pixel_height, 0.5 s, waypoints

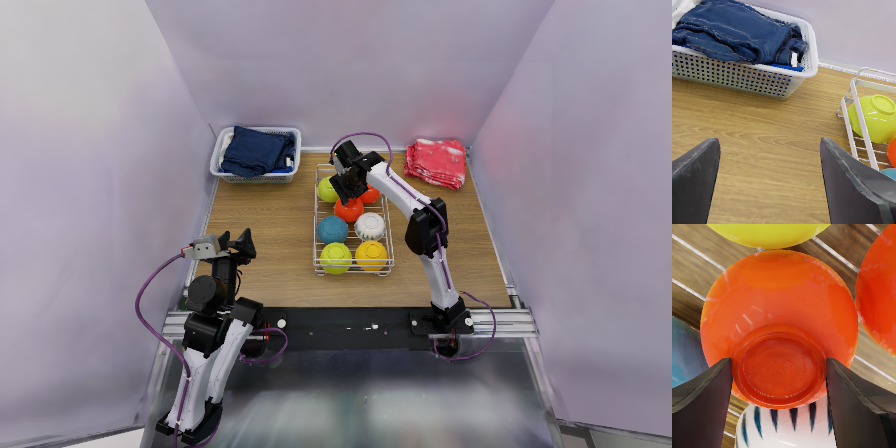R 55 834 583, -23 91 33, 82 -1 58, 52. L -259 655 344, -6 -12 99, 97 -25 3, 57. Camera 952, 1 87 49, 100 -1 0

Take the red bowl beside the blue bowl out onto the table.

R351185205505503511459 L252226296480526477499
